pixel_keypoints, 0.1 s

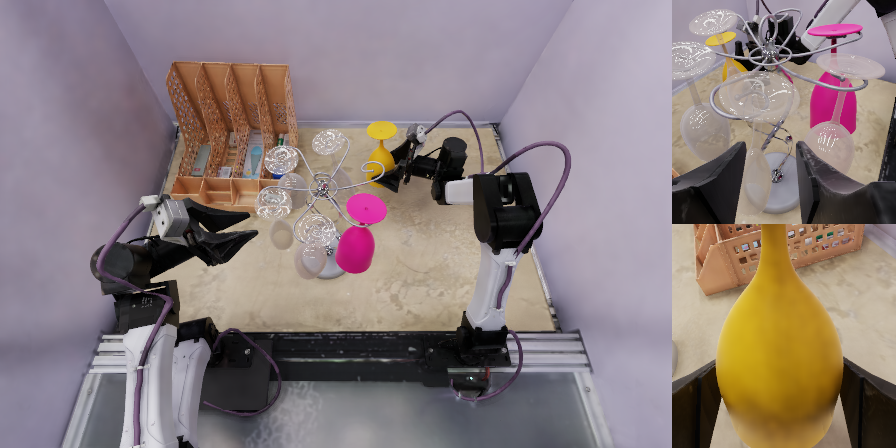R 126 -161 925, -95 -26 20, 33 -76 57, 79. L -165 -1 598, 87 -47 15, 49 76 -42, 35. Camera 856, 0 -48 -87

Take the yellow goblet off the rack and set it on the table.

R578418534535415538543386521 L349547500417519498404481502
